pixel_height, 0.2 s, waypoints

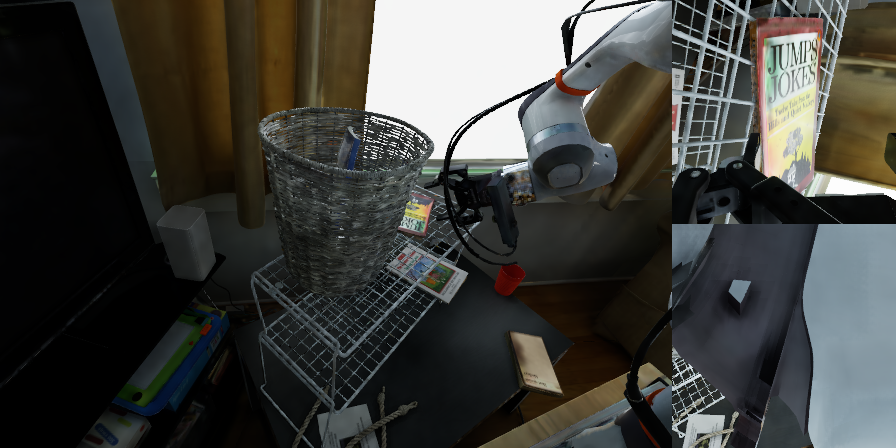R 257 431 661, -78 53 33, -49 -85 20, 88. Camera 869, 4 61 79, 100 -6 0

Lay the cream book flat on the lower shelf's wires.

R447208442501503496500
